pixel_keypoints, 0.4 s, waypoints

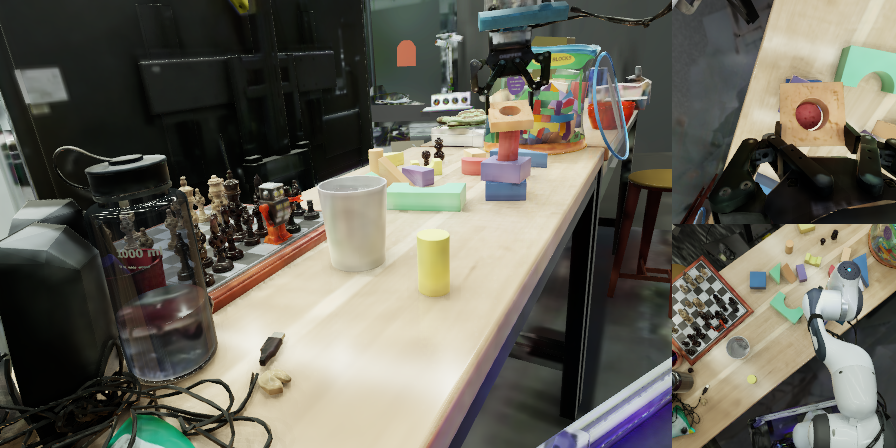R 336 -221 836, 11 95 29, -96 2 28, 73. Camera 263, -11 -94 -32

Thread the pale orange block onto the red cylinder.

R668241538682334521653337508
